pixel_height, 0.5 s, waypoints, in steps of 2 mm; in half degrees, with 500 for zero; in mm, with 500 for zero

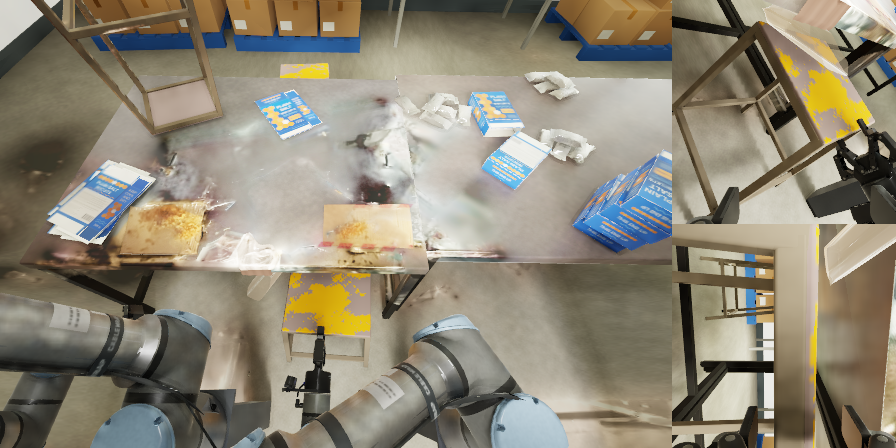R -36 931 169, 5 0 100, 0 -100 0, 61. L -372 825 149, 80 51 31, 60 -64 -48, 87. Camera 1428, 1 86 52, 100 -1 0

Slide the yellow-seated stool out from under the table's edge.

R322329249500502500474 L199331301500500500500
